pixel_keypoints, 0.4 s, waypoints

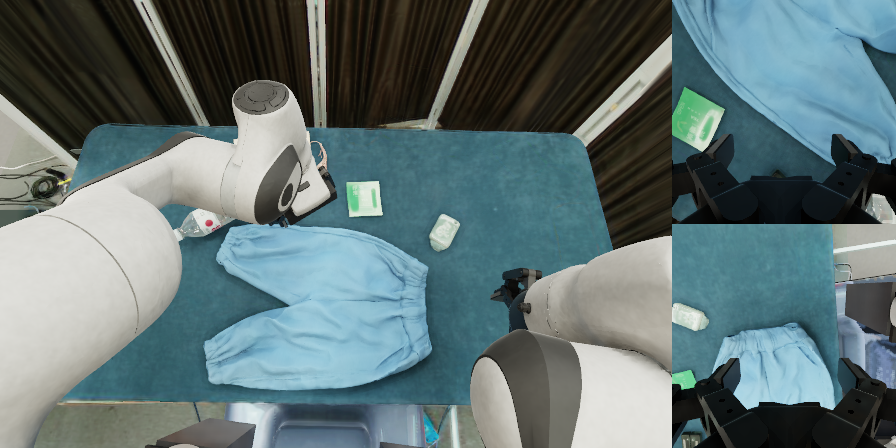R 237 154 537, -3 36 93, -15 92 -36, 85. L -66 -26 752, 8 40 91, -84 51 -15, 85. Camera 865, 1 -36 -93

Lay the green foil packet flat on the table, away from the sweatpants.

L518392708501443691543437658
